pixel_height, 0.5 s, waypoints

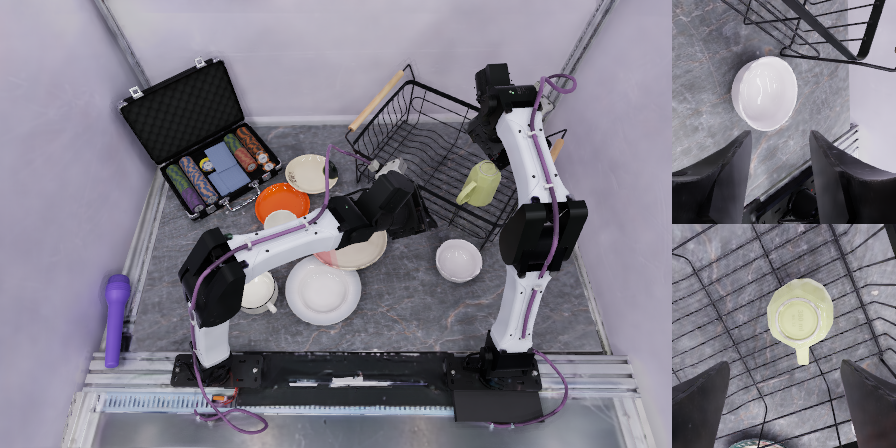R 337 755 611, 44 83 36, 50 11 -86, 84. L 167 774 427, 65 61 45, 73 -68 -12, 40. Camera 969, -3 87 49, 100 3 0

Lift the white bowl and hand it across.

R490119334563476530501 L435259088522507559501
